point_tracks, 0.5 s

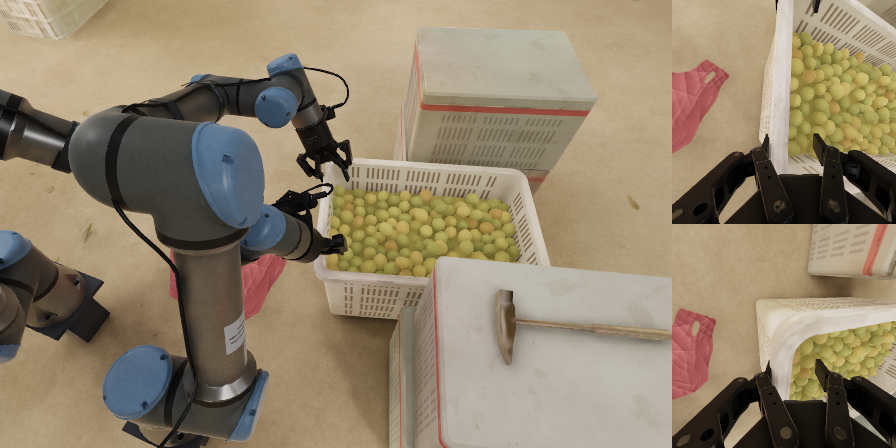R 0 -113 1042, 37 75 55, 92 -22 -32, 57. L -18 65 911, 36 21 91, 93 -21 -31, 57. Camera 1073, 0 -57 -82
0: (317.6, 140.4, 0.976)
1: (322.5, 184.2, 1.054)
2: (349.9, 176.6, 1.029)
10: (305.4, 244.5, 0.802)
11: (343.9, 249.7, 0.899)
12: (312.6, 256.2, 0.923)

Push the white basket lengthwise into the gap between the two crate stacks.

0: (317.6, 141.1, 0.977)
1: (322.8, 184.8, 1.055)
2: (350.0, 177.2, 1.030)
10: (305.3, 245.7, 0.803)
11: (343.5, 251.0, 0.900)
12: (312.6, 257.4, 0.924)
